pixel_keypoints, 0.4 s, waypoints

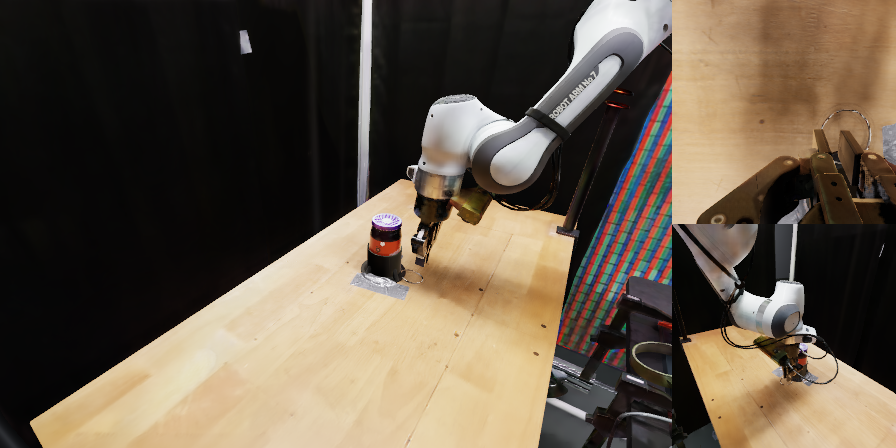R 196 79 746, -4 87 50, -56 39 -73, 15. Camera 473, 0 -88 -48

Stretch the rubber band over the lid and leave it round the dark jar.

R589489521587552517578563516
